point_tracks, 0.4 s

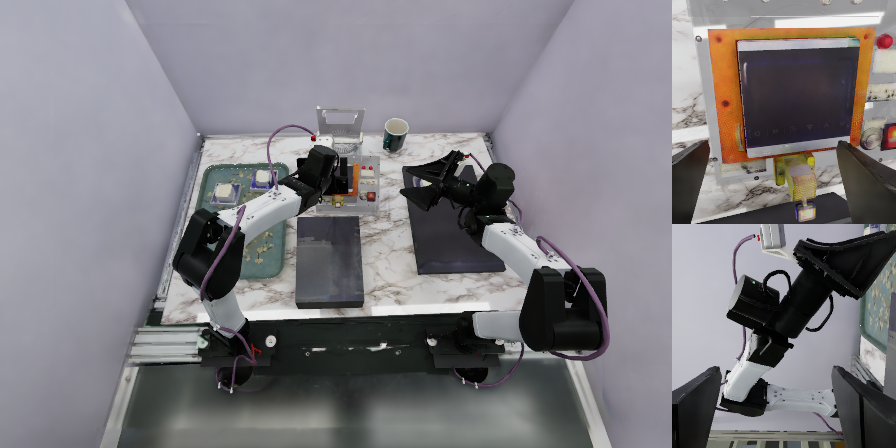R 179 -107 715, -85 -46 27, -1 51 86, 76. L -20 -130 881, 20 -42 88, 98 2 -21, 88. Camera 851, 0 -49 -87
0: (456.1, 201.8, 0.683)
1: (413.9, 166.7, 0.673)
2: (405.1, 191.9, 0.756)
10: (319.2, 194.2, 0.775)
11: (346.9, 180.8, 0.870)
12: (312.1, 181.0, 0.893)

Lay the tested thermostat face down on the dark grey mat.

10: (326.3, 187.4, 0.781)
11: (352.6, 171.5, 0.871)
12: (317.6, 172.3, 0.893)
